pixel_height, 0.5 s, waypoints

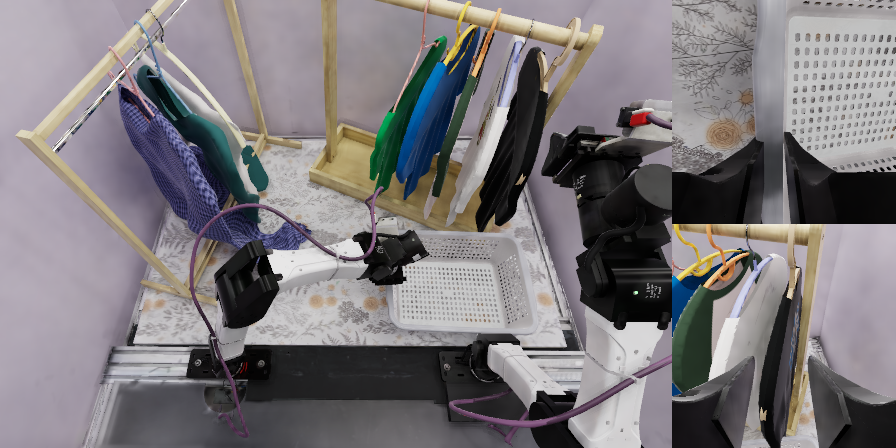R 362 424 413, 15 -9 99, 99 0 -15, 44. L 126 868 376, 22 87 44, 97 -23 -3, 14. Camera 961, -1 85 52, 100 1 0

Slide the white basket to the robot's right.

R574138538500500500501 L399276096500498499486
